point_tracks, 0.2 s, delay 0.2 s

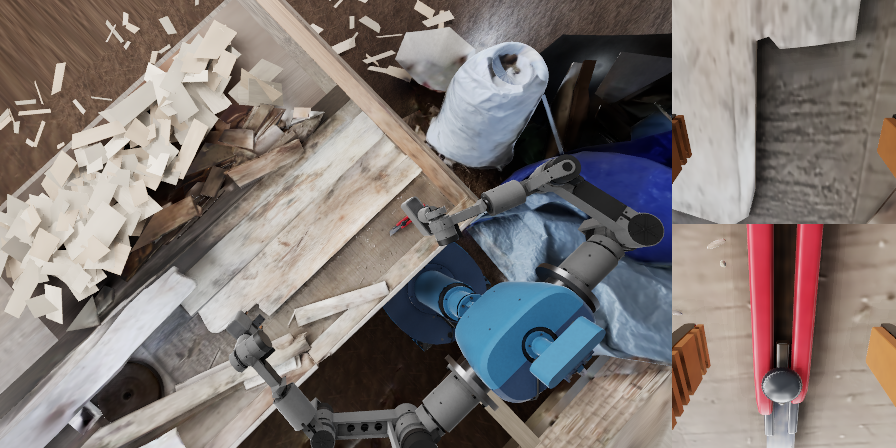R 282 -21 1263, -1 4 100, 62 78 -2, 56. L -289 338 1189, -11 -8 99, 68 72 14, 67. Camera 1306, 0 -4 -100
0: (420.9, 216.4, 1.143)
1: (406.2, 210.3, 1.264)
2: (419.0, 226.5, 1.262)
10: (247.8, 335.1, 1.070)
11: (261.6, 329.8, 1.195)
12: (243.7, 312.6, 1.183)

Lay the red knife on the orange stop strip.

0: (420.2, 216.0, 1.146)
1: (405.7, 209.7, 1.267)
2: (418.4, 226.1, 1.265)
10: (247.8, 335.1, 1.070)
11: (261.7, 329.8, 1.195)
12: (243.6, 312.5, 1.183)
